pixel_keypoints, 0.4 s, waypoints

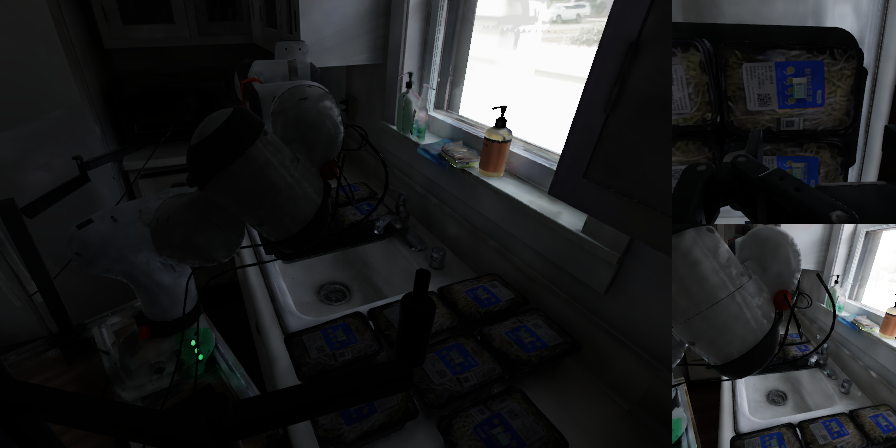R -103 -123 1012, -1 85 53, -91 21 -35, 87. Camera 673, 0 -85 -53

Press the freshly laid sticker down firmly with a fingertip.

done
